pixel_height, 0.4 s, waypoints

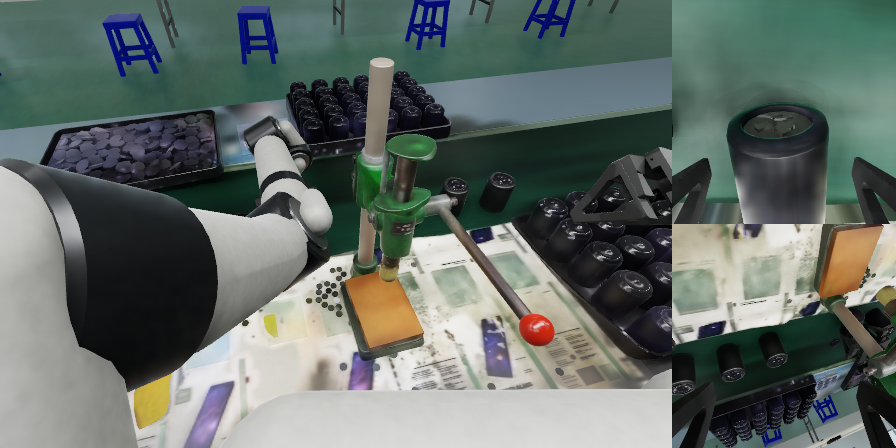R 333 290 298, -43 86 29, -89 -35 -29, 89. L -96 535 525, 5 100 8, 94 -7 33, 89. Base. Camera 569, 0 72 70, 100 0 0

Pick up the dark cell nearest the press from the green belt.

R601218273500501500501 L294225029500501499501 B500500500
